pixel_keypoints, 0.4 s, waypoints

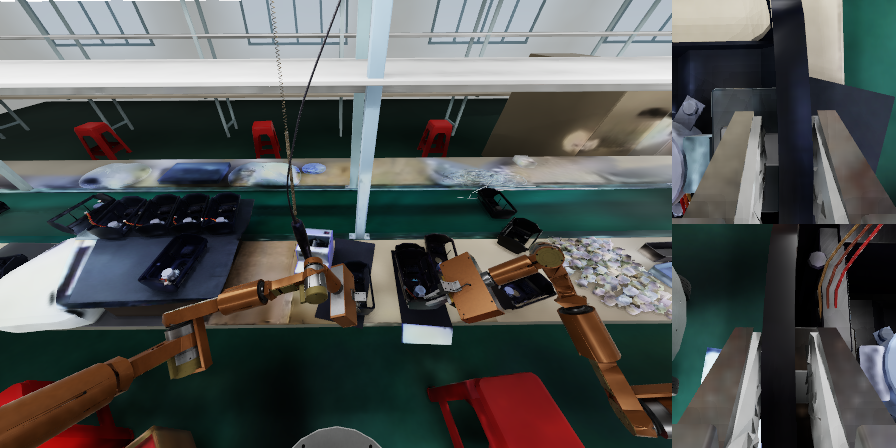R 269 217 609, -66 52 54, -2 -73 69, 9. L 69 273 696, 43 62 66, 1 73 -69, 9. Base. Camera 741, 0 -73 -69

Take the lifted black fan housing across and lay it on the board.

R635590501595618506593608496 L506602502521637489519613514
